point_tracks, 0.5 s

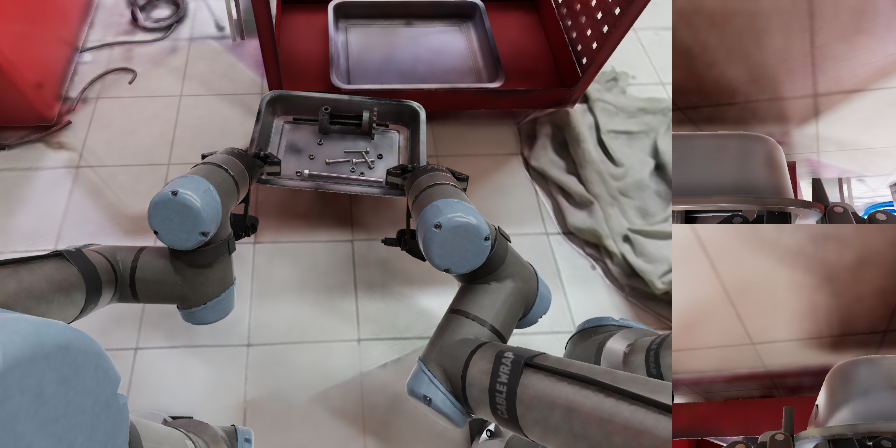R 152 -99 733, 7 -38 92, -100 -9 4, 18. L -150 -126 743, 7 -38 92, -100 -9 4, 18. Camera 767, 1 -44 -90
0: (430.2, 188.7, 0.623)
1: (431.6, 169.4, 0.733)
2: (410.0, 167.5, 0.734)
10: (233.6, 171.8, 0.632)
11: (243.1, 153.5, 0.743)
12: (263.8, 155.2, 0.742)

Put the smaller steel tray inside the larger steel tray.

0: (538.6, 161.1, 0.601)
1: (513.4, 143.9, 0.711)
2: (501.8, 143.7, 0.711)
10: (332.3, 157.1, 0.599)
11: (327.5, 141.0, 0.710)
12: (339.2, 141.1, 0.710)
